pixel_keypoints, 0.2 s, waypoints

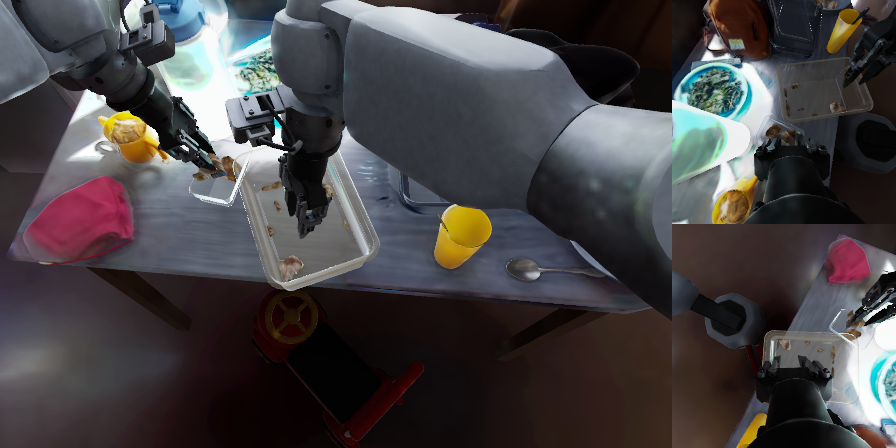R -57 -2 637, -16 55 82, -40 -80 45, 42. L -209 -108 723, 34 40 85, 20 85 -48, 33. Camera 697, -1 -45 -89

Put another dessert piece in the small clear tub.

R464425519466531510451480516 L328339500377421502375388499
